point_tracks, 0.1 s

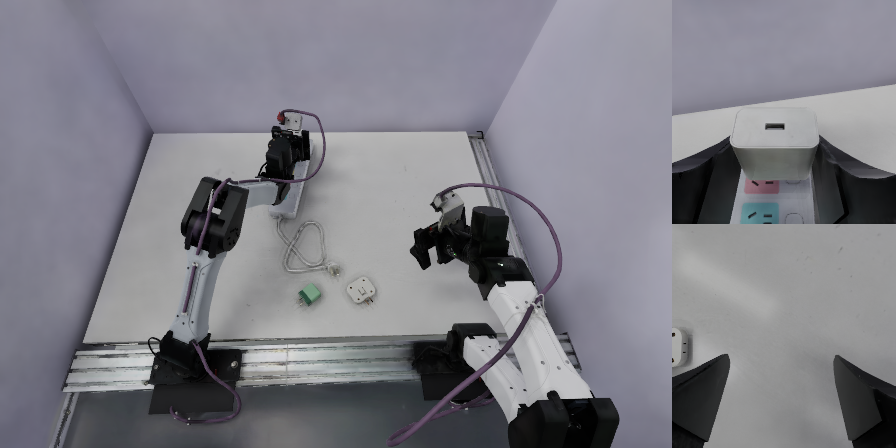R 223 42 819, -43 -30 85, 85 -44 28, 87. L -119 -265 1036, 16 -82 55, 99 15 -6, 54. Camera 857, 2 -51 -86
0: (465.0, 260.3, 0.717)
1: (410.3, 251.2, 0.804)
2: (444.2, 231.2, 0.834)
10: (288.1, 166.3, 0.970)
11: (309.3, 139.8, 1.033)
12: (285.7, 136.5, 1.038)

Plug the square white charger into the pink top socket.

0: (465.0, 260.4, 0.717)
1: (410.2, 251.3, 0.804)
2: (444.2, 231.2, 0.834)
10: (288.0, 164.1, 0.966)
11: (302.6, 134.8, 1.024)
12: (291.8, 133.4, 1.027)
